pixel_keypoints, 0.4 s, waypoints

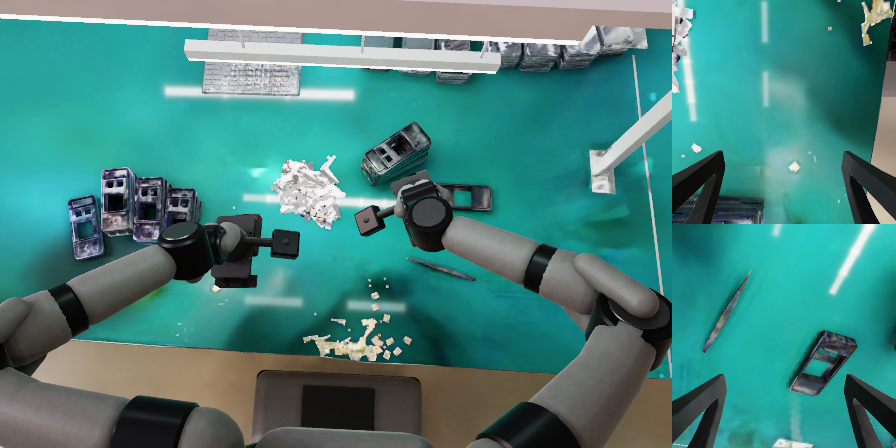R 155 -12 1088, 18 24 95, -29 -91 29, 75. L -145 64 1036, 22 33 92, -4 95 -32, 75. Camera 1169, 1 -31 -95

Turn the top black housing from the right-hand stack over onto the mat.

R540369555571419551539361547 L382501522422572510428490510
